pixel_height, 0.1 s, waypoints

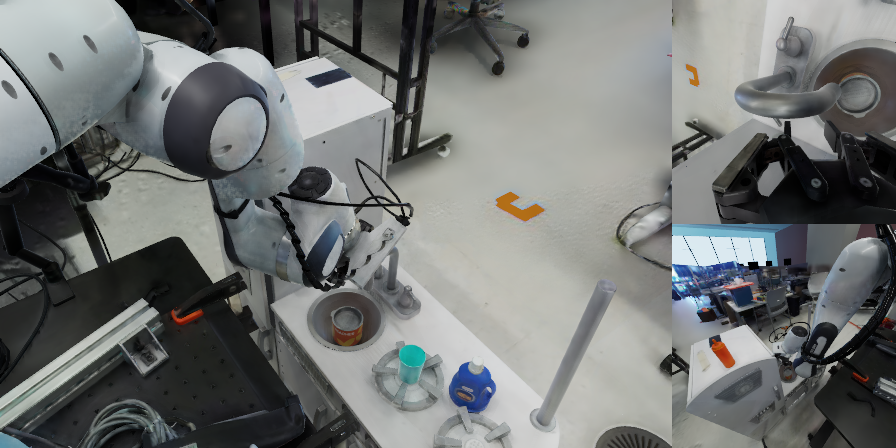R 40 822 771, 23 91 34, -59 41 -69, 45. Camera 924, 0 67 74, 100 0 0

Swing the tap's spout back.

R348265133496493503499
